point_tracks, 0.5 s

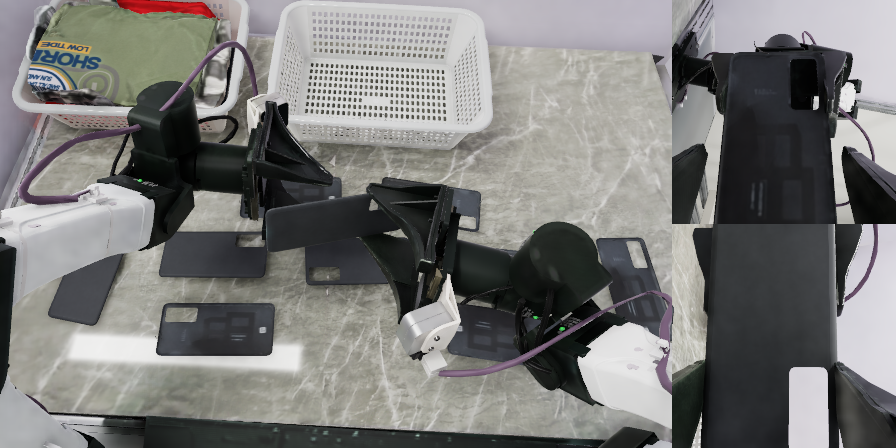R 43 -3 548, -97 -24 10, 7 -62 -78, 76. L -18 -28 563, 100 9 5, 9 -61 -79, 85. Camera 702, 0 -46 -89
0: (482.9, 248.1, 0.536)
1: (369.2, 247.0, 0.586)
2: (380.6, 192.4, 0.511)
10: (213.2, 190.2, 0.557)
11: (323.1, 167.5, 0.521)
12: (317.2, 227.3, 0.604)

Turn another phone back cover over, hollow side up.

0: (487.7, 250.3, 0.532)
1: (373.4, 243.3, 0.576)
2: (385.2, 197.4, 0.510)
10: (213.1, 190.1, 0.548)
11: (324.2, 170.7, 0.508)
12: (318.5, 231.2, 0.592)
